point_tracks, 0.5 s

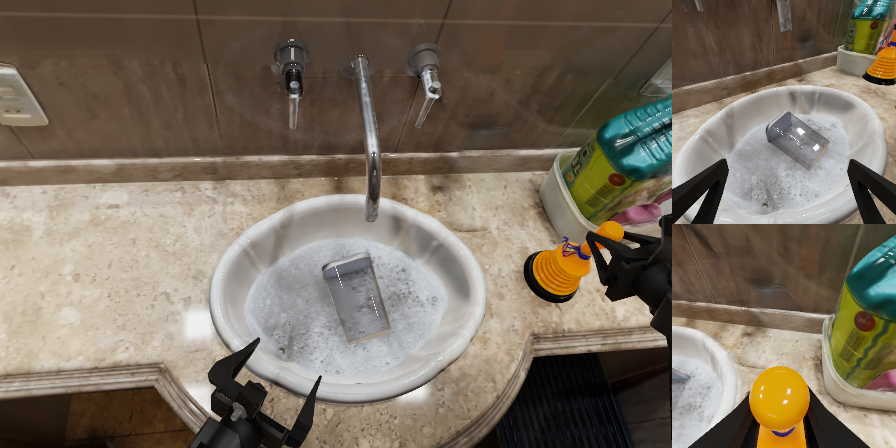R 397 20 711, -30 -59 75, 95 -19 23, 29. L -68 188 633, 46 -63 63, 86 48 -16, 94. Base. Camera 794, 10 -47 -88
0: (668.1, 293.4, 0.621)
1: (588.3, 240.5, 0.705)
2: (615.5, 233.9, 0.716)
10: (230.2, 448.4, 0.558)
11: (321.4, 388.0, 0.624)
12: (249.1, 343.1, 0.642)
base: (0.000, 0.000, 0.000)

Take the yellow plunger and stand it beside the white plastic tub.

0: (660.8, 301.6, 0.655)
1: (590.5, 248.8, 0.742)
2: (611.4, 244.8, 0.750)
10: (230.0, 448.4, 0.558)
11: (321.4, 388.2, 0.624)
12: (248.5, 342.9, 0.642)
